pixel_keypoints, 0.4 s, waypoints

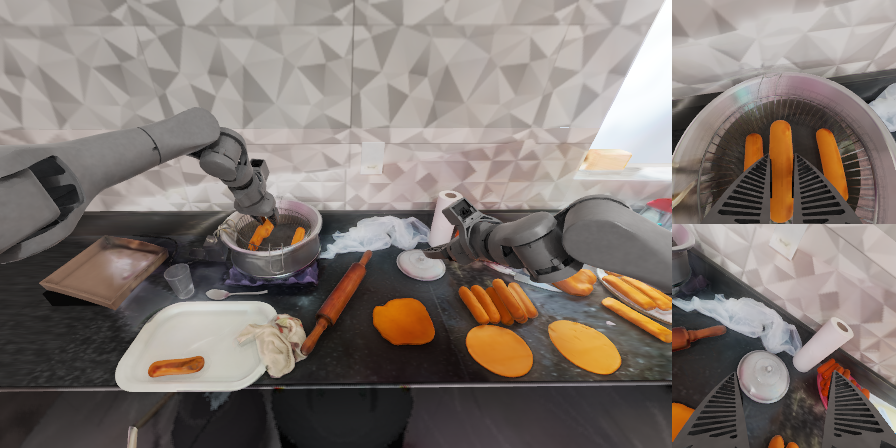R 291 41 719, 1 3 100, 82 -57 1, 118. L -206 -4 841, 5 41 91, 99 11 -10, 27. Base. Camera 620, 0 -84 -54

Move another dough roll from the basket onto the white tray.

R630525500587546500631500500 L400461413428495416416491425 B500500500
